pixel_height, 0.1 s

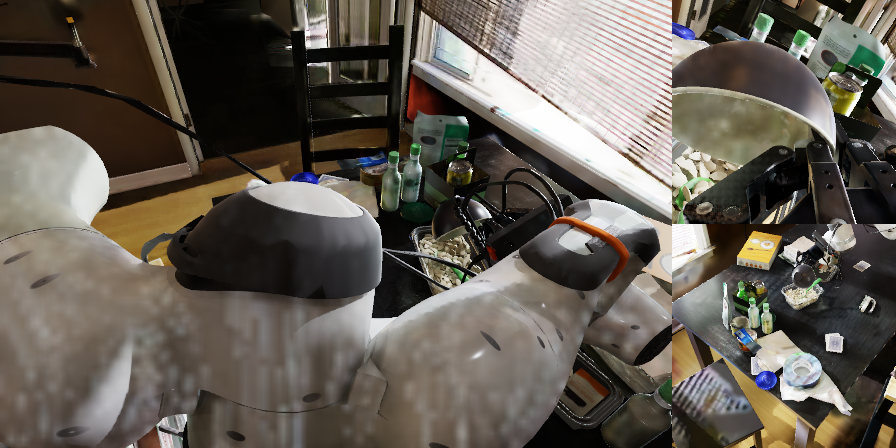R 280 471 564, -27 19 95, 85 -42 32, 9. Camera 631, -2 65 76, 100 2 0

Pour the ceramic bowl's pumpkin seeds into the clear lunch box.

R482209170502497503491
